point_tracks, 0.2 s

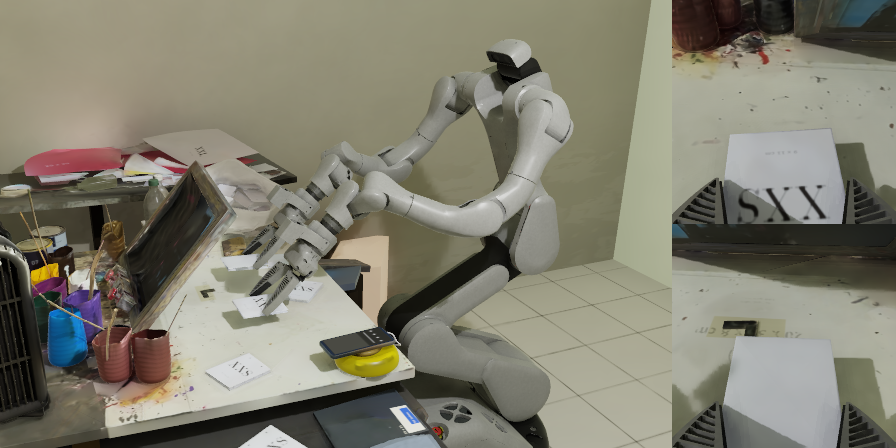R -232 95 1941, -68 73 -5, -40 -32 86, 85. L -182 189 1695, -67 74 -4, -41 -32 85, 86. Base. Camera 812, 0 -94 -34
0: (282.3, 226.7, 1.947)
1: (258.7, 265.1, 1.896)
2: (247.3, 251.4, 1.986)
10: (294.5, 264.7, 1.699)
11: (254.7, 292.5, 1.740)
12: (268.5, 310.7, 1.649)
base: (0.000, 0.000, 0.000)

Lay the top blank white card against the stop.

0: (281.1, 228.8, 1.931)
1: (257.3, 267.5, 1.882)
2: (246.3, 254.3, 1.969)
10: (297.6, 267.1, 1.689)
11: (257.8, 295.4, 1.728)
12: (271.2, 313.2, 1.641)
